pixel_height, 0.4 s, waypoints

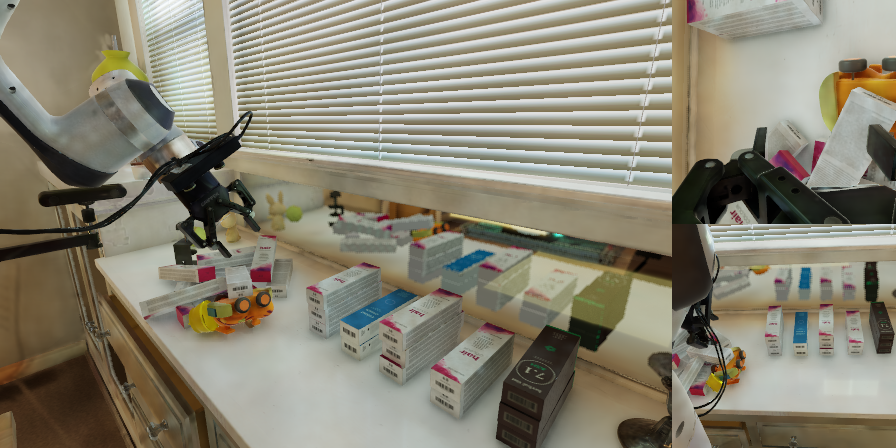R -185 232 680, 53 84 10, -61 46 -65, 74. Camera 388, -1 28 96, 100 2 0

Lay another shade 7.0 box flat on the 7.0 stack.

R212250142451448479501
